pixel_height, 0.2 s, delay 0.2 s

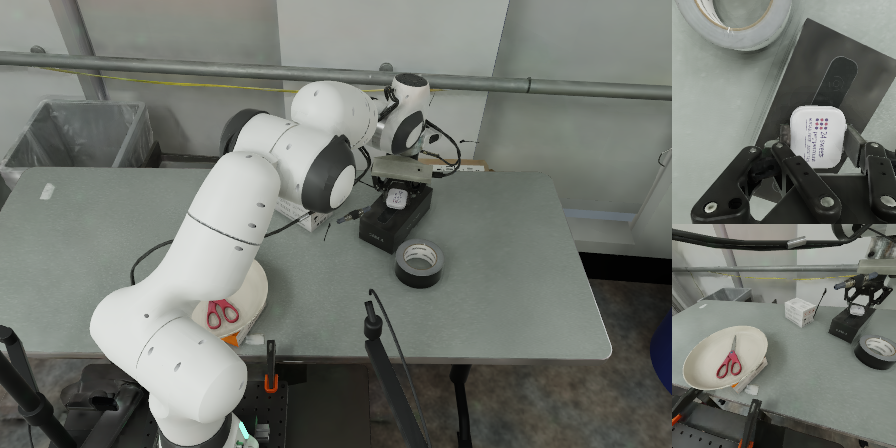R 154 1018 1033, -1 100 -2, -98 -1 20, 51. Camera 1116, 0 73 68, 100 0 0

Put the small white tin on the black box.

R398200087502500499460
